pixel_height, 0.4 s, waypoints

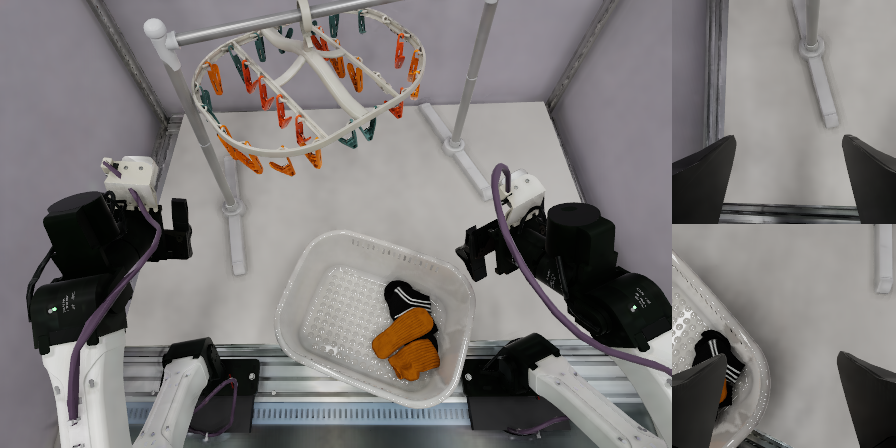R 231 610 310, -38 52 77, 89 -3 46, 84. L -324 557 317, -7 53 85, 99 14 -1, 82. Camera 856, -4 87 49, 100 4 0

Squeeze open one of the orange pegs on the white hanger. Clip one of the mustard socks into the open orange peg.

R472257224482547502491 L169206318524528487492
